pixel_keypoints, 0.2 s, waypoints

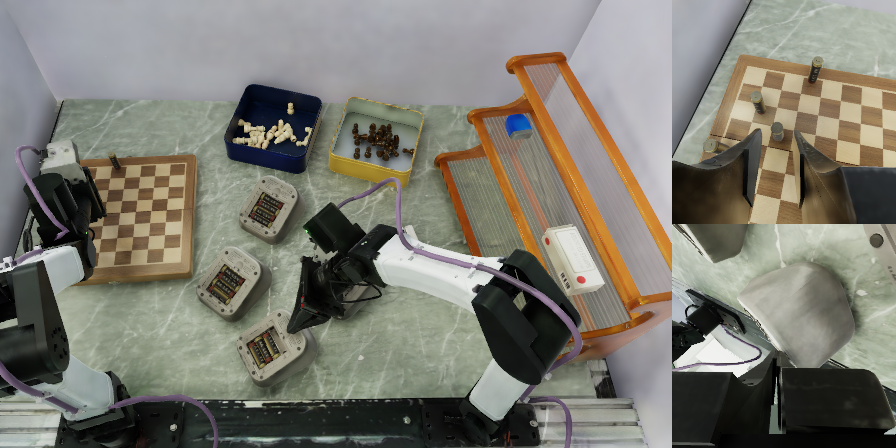R -73 173 927, -61 50 61, 79 39 47, 0. L -479 -60 1015, -29 -60 75, 96 -22 19, 29. Camera 968, 5 -51 -86

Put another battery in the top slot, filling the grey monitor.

R510614516466654519476659518 L245511501265451502235460501
